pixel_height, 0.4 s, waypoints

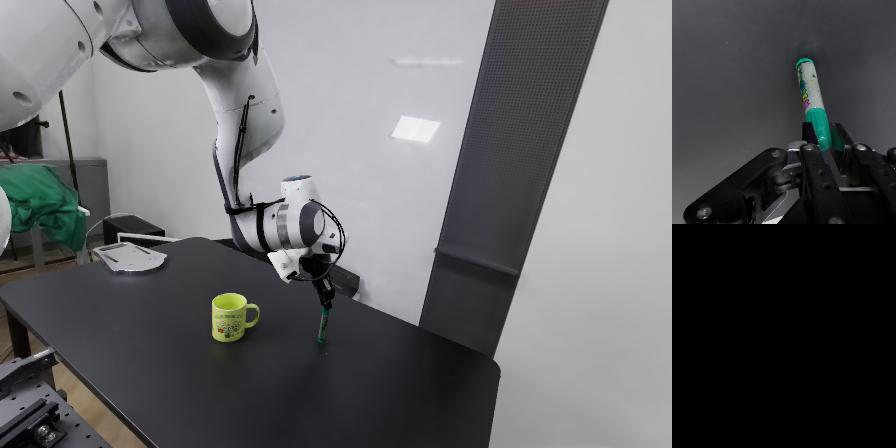R 33 450 762, 30 95 12, -40 1 92, 17. Camera 573, 4 29 96, 99 -13 0

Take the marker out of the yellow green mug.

R327301130500500500483
